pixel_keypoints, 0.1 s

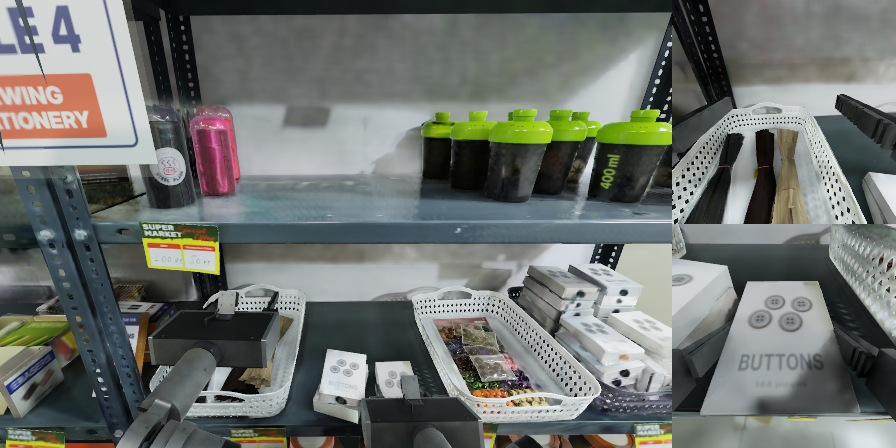R 121 321 566, -1 17 98, 100 -1 1, 72. L -165 140 561, 4 -19 98, 100 1 -4, 92. Base. Camera 516, -1 -94 -33

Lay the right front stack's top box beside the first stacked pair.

R578792503548748502574747502 B500500500
